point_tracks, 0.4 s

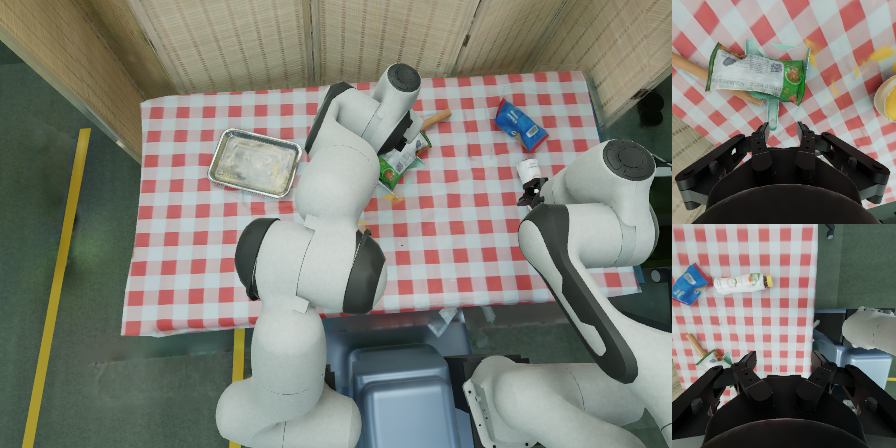R 398 2 909, -1 27 96, 6 96 -27, 85. L 97 -223 1164, -11 19 98, -53 82 -22, 45. Camera 1175, 0 -29 -96
0: (554.4, 206.8, 0.793)
1: (521.9, 201.0, 0.923)
2: (530.8, 249.2, 0.894)
10: (381.6, 122.1, 1.047)
11: (365.8, 150.3, 1.156)
12: (378.1, 131.6, 1.171)

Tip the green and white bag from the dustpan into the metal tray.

10: (384.2, 119.2, 1.071)
11: (367.0, 146.8, 1.180)
12: (379.8, 129.3, 1.195)
